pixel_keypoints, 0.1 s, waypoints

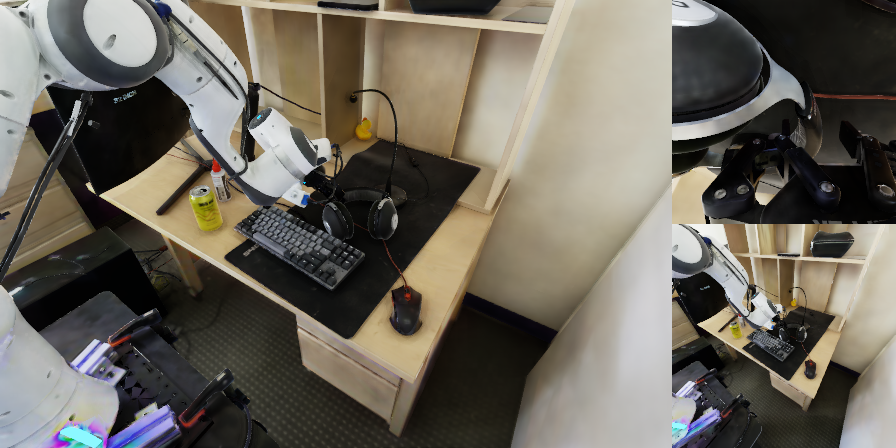R -3 -77 987, 48 46 75, -66 -37 65, 56. Camera 621, -2 -76 -65

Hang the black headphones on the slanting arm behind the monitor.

R480429502508468506493457499
